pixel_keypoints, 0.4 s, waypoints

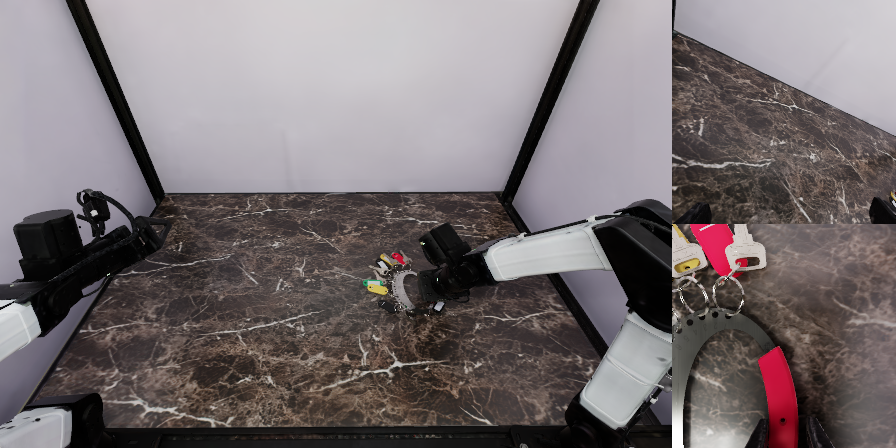R 228 157 802, -5 34 94, 99 -10 8, 24. L -373 23 670, 22 -34 91, 84 -40 -36, 91. Camera 656, 0 -76 -65

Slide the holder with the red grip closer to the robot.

R613574493586588494600586495 L263556500
